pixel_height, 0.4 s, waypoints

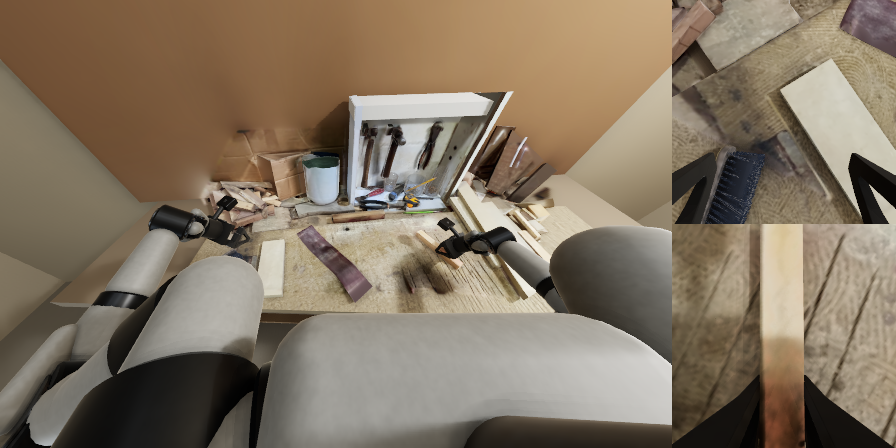R 420 626 457, -25 87 43, 86 0 51, 26. L -346 489 423, 22 84 49, 91 1 -41, 89. Base. Camera 646, -1 72 70, 100 1 0

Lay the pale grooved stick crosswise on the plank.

R438249026499499502490 L237235156500500500499 B500500500
